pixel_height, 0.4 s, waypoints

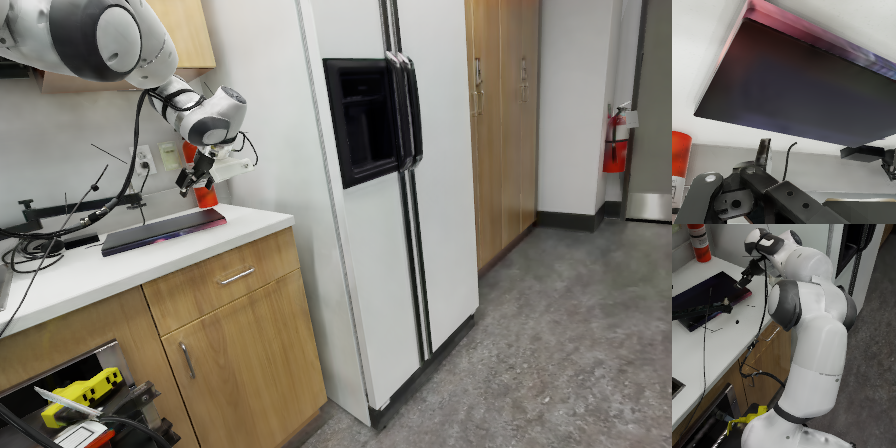R -454 134 987, -63 69 35, -48 0 -88, 88. Camera 458, -5 29 96, 99 15 0

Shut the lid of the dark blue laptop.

done
